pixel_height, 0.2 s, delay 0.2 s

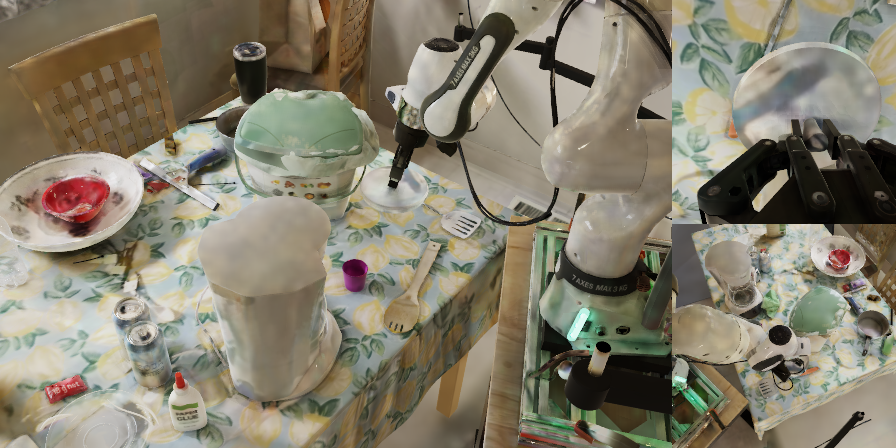R 134 967 1241, -21 98 4, -29 -2 -96, 26. Camera 1058, 0 66 75, 100 0 0

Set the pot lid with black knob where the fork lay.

R393198064502508499474
